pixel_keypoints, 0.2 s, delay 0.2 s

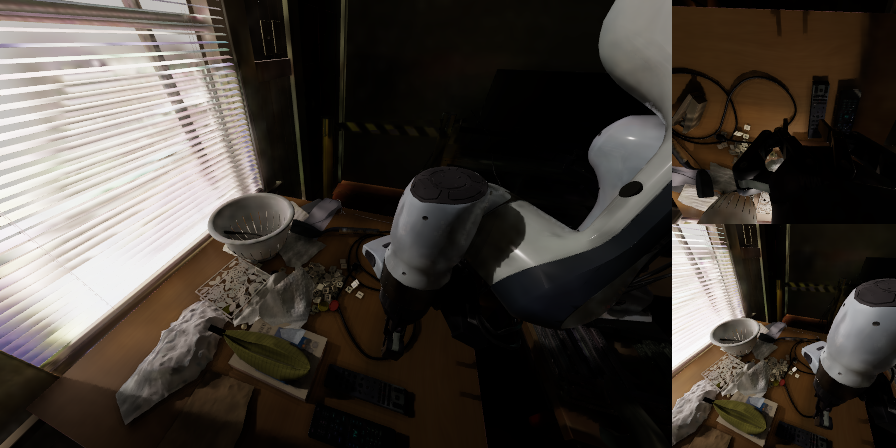R 106 222 447, -2 77 64, -29 61 -74, 57. Camera 596, 1 -77 -64

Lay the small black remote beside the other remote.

R570606496559629501556689490
